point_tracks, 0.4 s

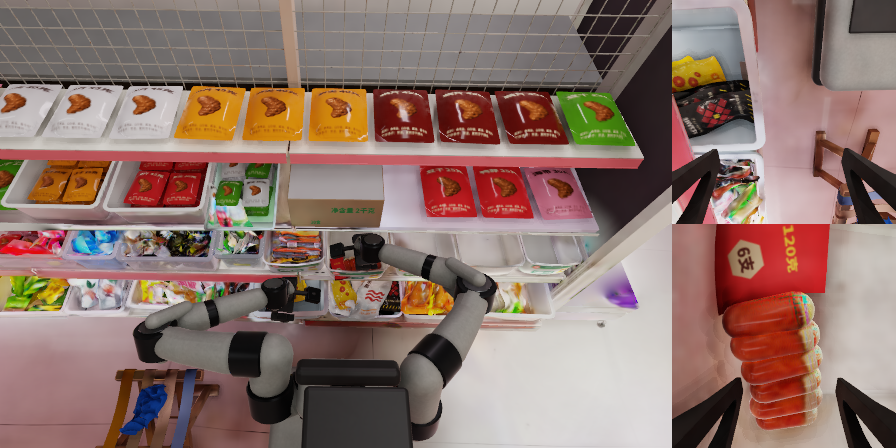R 89 116 1316, -2 45 89, -10 -89 45, 68. L -154 257 1250, 0 56 83, -3 83 -56, 90. Camera 1486, 1 -54 -84
0: (366.2, 244.5, 1.209)
1: (364.9, 271.9, 1.297)
2: (361.5, 247.0, 1.336)
10: (282.1, 290.2, 1.150)
11: (284.8, 323.5, 1.219)
12: (288.1, 290.2, 1.280)

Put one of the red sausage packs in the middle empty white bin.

0: (365.8, 245.2, 1.226)
1: (364.7, 273.7, 1.309)
2: (361.2, 249.1, 1.352)
10: (282.1, 290.2, 1.150)
11: (284.8, 323.4, 1.219)
12: (288.1, 290.2, 1.280)
